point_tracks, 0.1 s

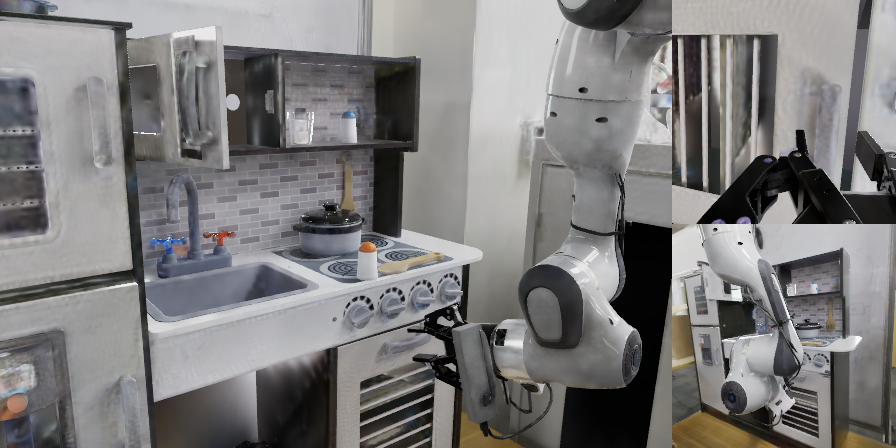R 141 206 927, -68 11 73, -18 -98 -2, 46. Camera 273, 0 -98 -21
0: (478.6, 347.8, 0.840)
1: (421.3, 362.6, 0.928)
2: (414.5, 324.9, 0.926)

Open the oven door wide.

0: (473.5, 348.5, 0.845)
1: (417.0, 363.3, 0.933)
2: (410.3, 325.6, 0.932)
